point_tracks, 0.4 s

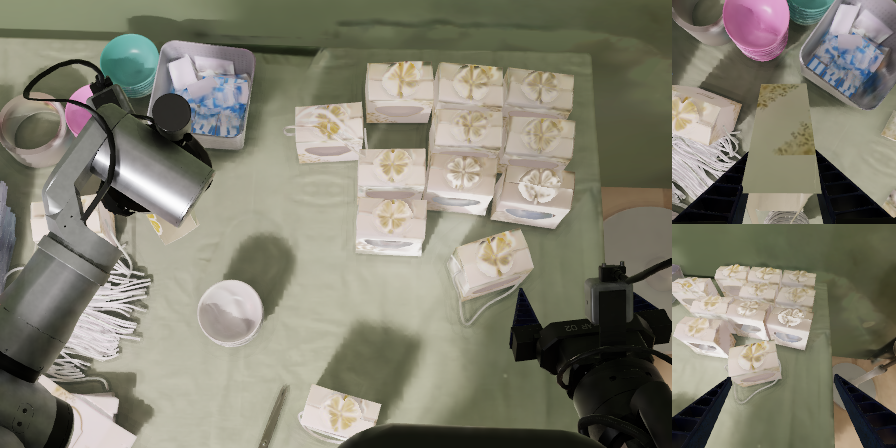R 264 75 1006, -11 -61 79, 99 -11 5, 103. L -221 -50 1098, -16 -2 99, 87 -47 13, 53. Camera 1172, 0 -28 -96
0: (604.6, 367.2, 0.912)
1: (515.0, 295.9, 1.003)
2: (621.3, 283.2, 1.009)
10: (154.2, 181.0, 0.980)
11: (184.5, 169.8, 1.103)
12: (131.6, 197.3, 1.093)

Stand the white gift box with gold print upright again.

10: (146.9, 160.6, 0.979)
11: (180.2, 166.1, 1.103)
12: (136.2, 201.1, 1.091)
